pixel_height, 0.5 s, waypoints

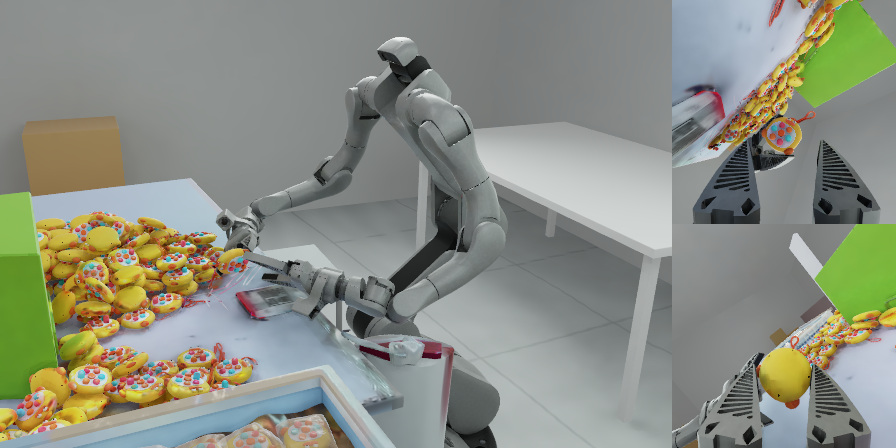R -267 697 1632, 2 -4 -100, -78 62 -4, 96. L -204 699 1595, -90 -5 44, -27 -73 -63, 119. Base. Camera 862, 0 34 94, 100 0 0

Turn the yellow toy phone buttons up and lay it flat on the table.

R234260167500500500494 L258268160 B500500500
